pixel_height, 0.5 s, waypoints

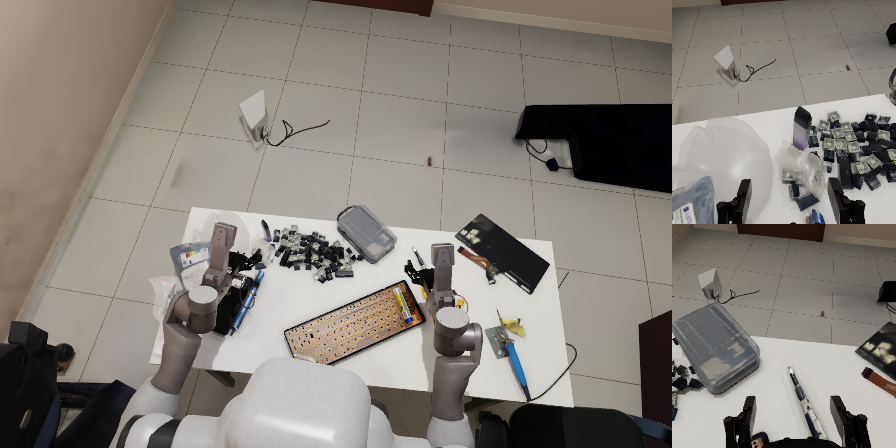R 245 1088 453, -4 57 82, 100 2 4, 70. L -219 1094 492, 21 58 79, 97 1 -26, 70. Camera 1215, 2 89 46, 100 -2 0

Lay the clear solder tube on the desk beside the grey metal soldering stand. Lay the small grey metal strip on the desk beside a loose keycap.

R423272117501494500469 L252264113492525517460
